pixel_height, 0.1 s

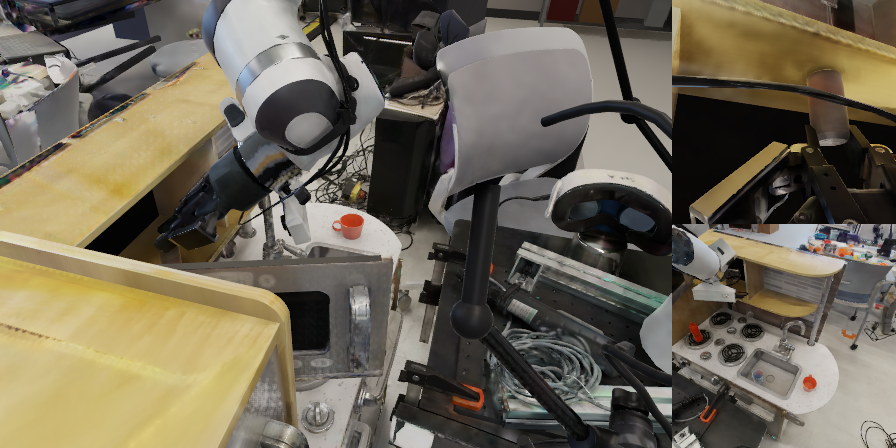R -228 399 513, -78 62 -10, 14 1 -99, 27. Camera 698, 0 59 81, 100 0 0

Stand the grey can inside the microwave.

R164238299499502500523
